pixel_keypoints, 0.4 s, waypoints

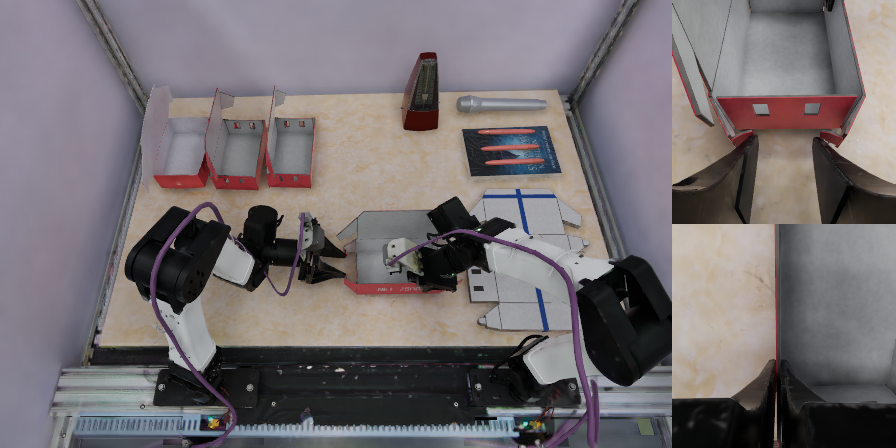R 181 129 974, -49 43 76, 0 -87 49, 2. L 9 85 1005, 99 8 15, 1 86 -50, 40. Camera 969, -4 -49 -87

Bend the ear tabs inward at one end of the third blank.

R626561499587598501586587498 L444555500499576502499542499
